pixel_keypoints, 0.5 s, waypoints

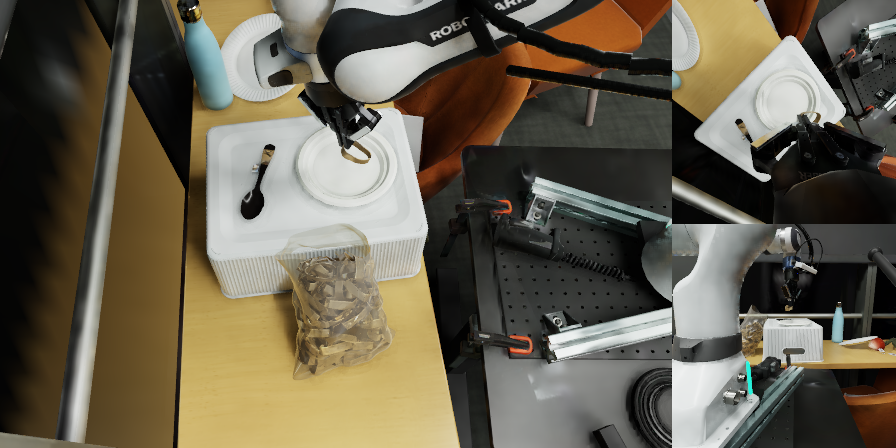R 16 -132 764, 16 45 88, 81 45 -38, 7. Camera 879, -1 -46 -89

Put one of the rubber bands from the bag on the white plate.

R483281591497362569506369569
